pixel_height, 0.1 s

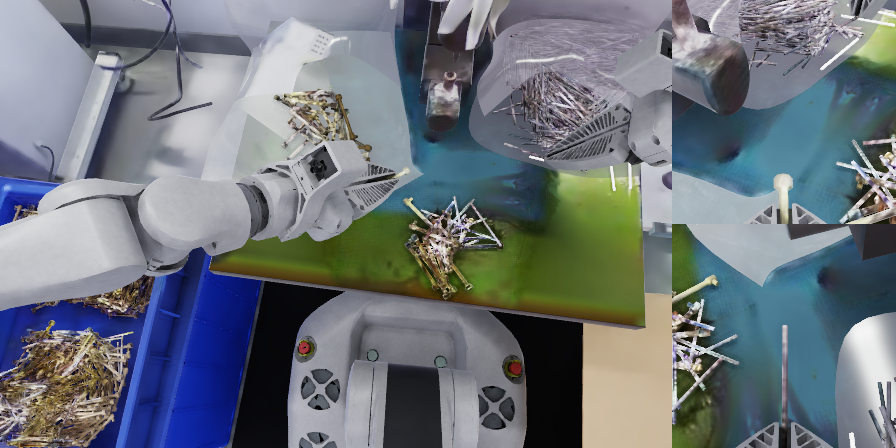R 248 643 297, -53 85 6, 33 14 93, 3. L 15 641 272, 61 68 40, 44 13 -89, 4. Camera 734, -9 95 31, 100 9 0

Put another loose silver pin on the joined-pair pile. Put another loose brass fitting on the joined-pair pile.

R547169084502490500497 L408197095503512496496
